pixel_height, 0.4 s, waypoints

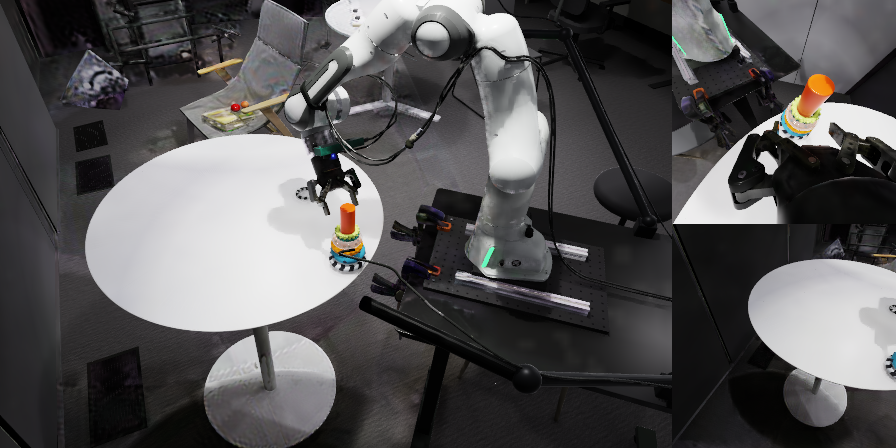R 14 905 1058, 32 71 -63, -85 -8 -52, 88. Camera 1045, 0 67 74, 100 0 0

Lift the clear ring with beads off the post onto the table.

R343226101483516481500
